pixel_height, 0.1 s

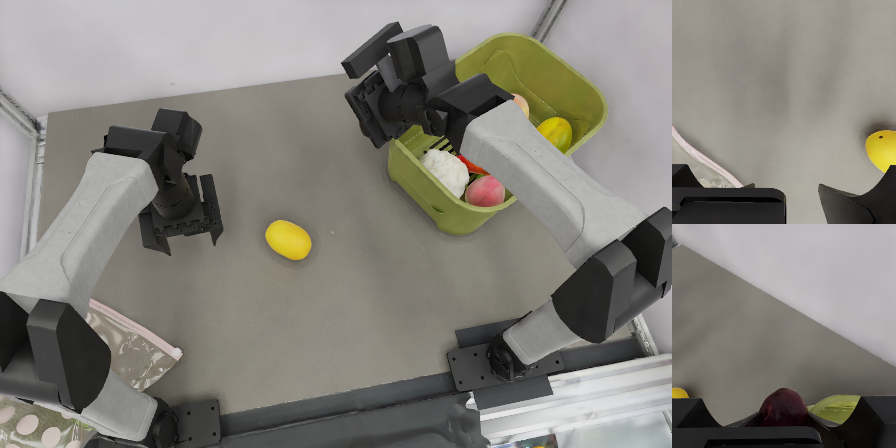R 73 618 439, -45 69 57, 73 -9 68, 47. L -243 701 248, -12 99 5, 95 11 28, 72. Camera 826, 1 92 38, 100 -1 0

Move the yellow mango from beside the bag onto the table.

R364127193497505500456 L174257129500517496499
